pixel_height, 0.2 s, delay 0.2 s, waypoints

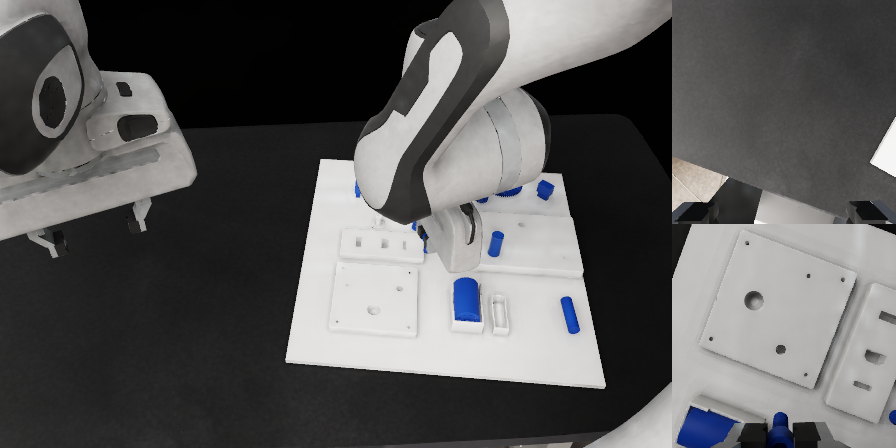R 114 605 576, 2 100 -1, -27 2 96, 11. L -225 454 438, 1 100 0, 91 -1 41, 58. Camera 710, 0 71 70, 100 0 0

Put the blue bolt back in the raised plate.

R474219105492513501489 L097232256500500500499
